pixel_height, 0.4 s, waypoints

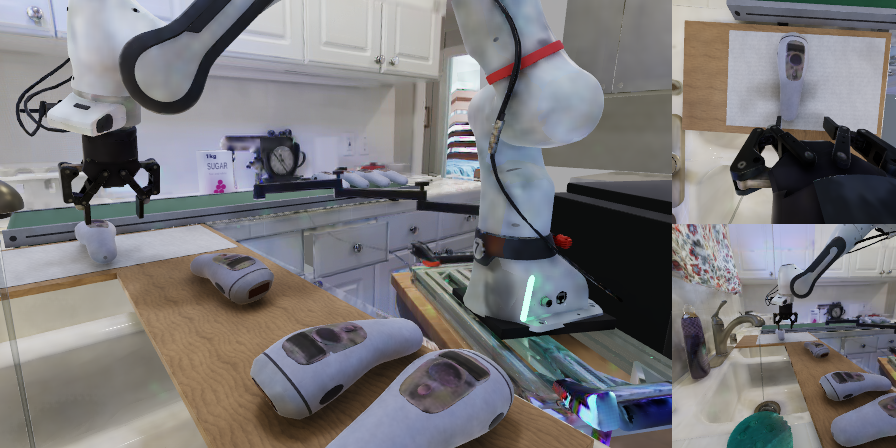R -382 143 671, -20 95 25, 77 0 63, 76. Camera 237, 0 22 97, 100 0 0

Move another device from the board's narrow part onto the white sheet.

R189225101502496501499
